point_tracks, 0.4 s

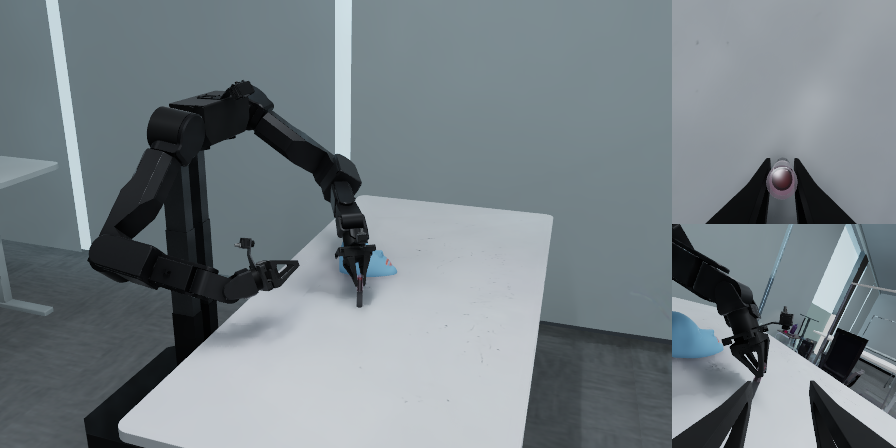R -110 100 1623, 86 -34 37, 37 -6 -93, 44. L 63 152 1742, 14 93 -33, -98 7 -21, 17. Camera 814, 0 -94 -34
0: (246.9, 283.1, 1.579)
1: (287.4, 264.8, 1.653)
2: (295.4, 264.7, 1.593)
10: (353.2, 238.9, 1.781)
11: (353.0, 282.2, 1.738)
12: (366.7, 280.9, 1.746)

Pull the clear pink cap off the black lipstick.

0: (246.9, 283.1, 1.579)
1: (287.5, 264.7, 1.653)
2: (295.5, 264.7, 1.593)
10: (353.2, 238.9, 1.781)
11: (354.5, 282.1, 1.739)
12: (365.1, 281.2, 1.745)
